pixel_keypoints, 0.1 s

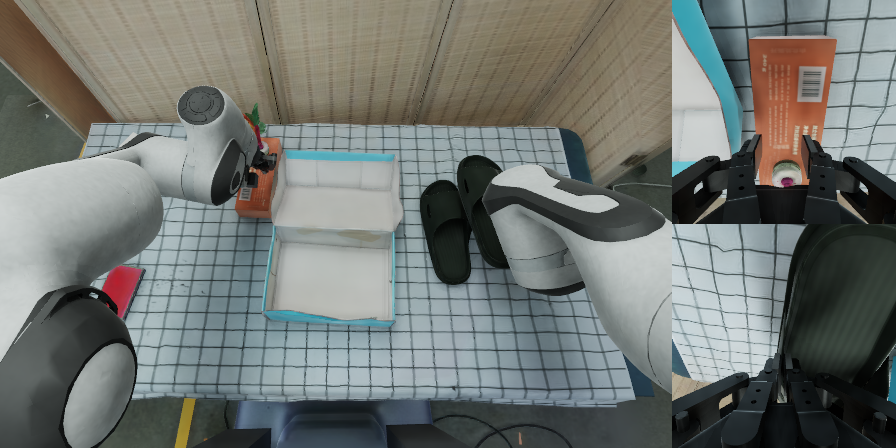R 380 -25 758, 2 -13 99, -99 11 4, 2. L -192 -134 862, 2 13 99, -100 -7 3, 36. Camera 861, -1 -38 -93

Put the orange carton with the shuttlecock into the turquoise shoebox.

R723495525693484522687485521 L404391508409415507429417507
